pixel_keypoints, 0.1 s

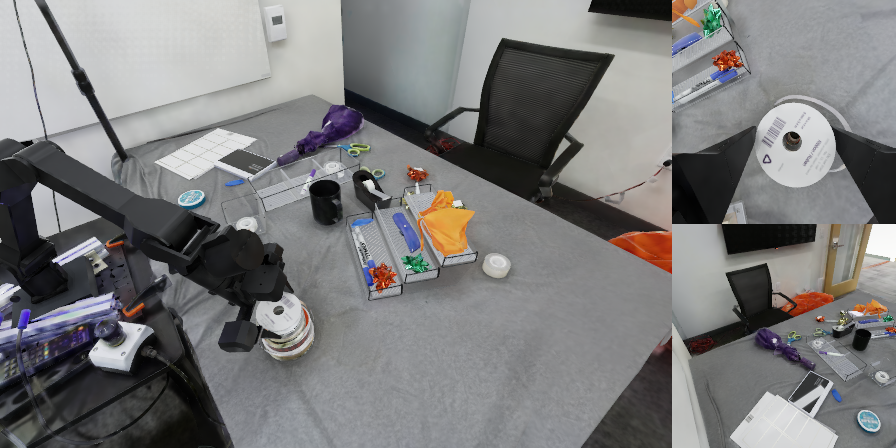R -98 157 604, 59 56 59, -17 80 -58, 78. Camera 606, -5 -75 -66

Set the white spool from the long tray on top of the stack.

R396589509453601502441668514
